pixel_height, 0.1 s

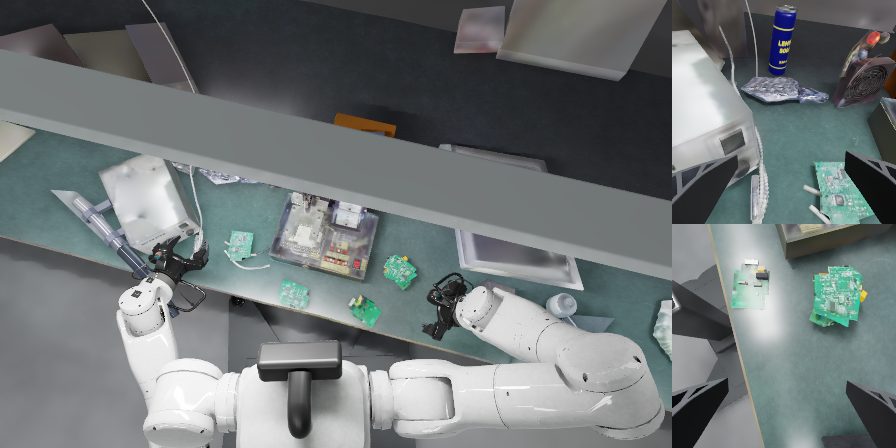R 270 1156 145, -26 95 16, 52 0 86, 89. L -398 1178 340, 20 53 82, 98 -12 -16, 90. Camera 1344, 1 95 31, 100 -1 0

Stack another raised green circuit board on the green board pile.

R435310188500500500501 L208238132493498500500
